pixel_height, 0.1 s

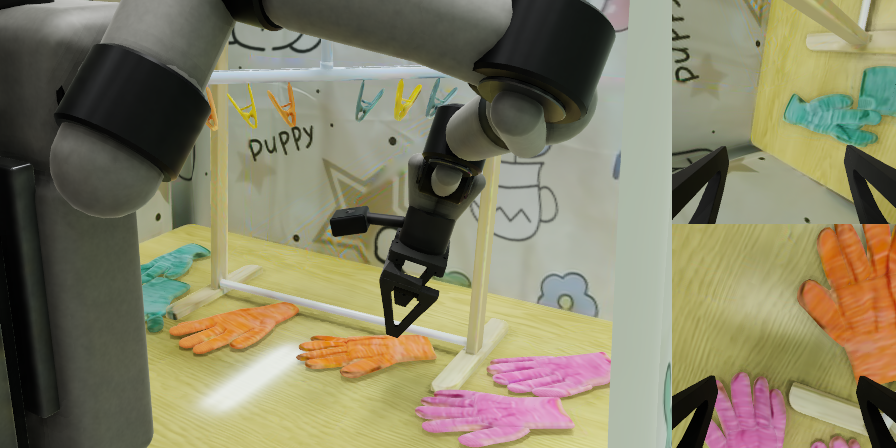R 76 425 913, -27 96 2, 17 3 98, 89. L -323 299 1230, 59 69 41, -24 64 -73, 73. Camera 532, 0 33 95, 100 0 0

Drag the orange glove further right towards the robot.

R395311102504487500500 L129157212485481485501
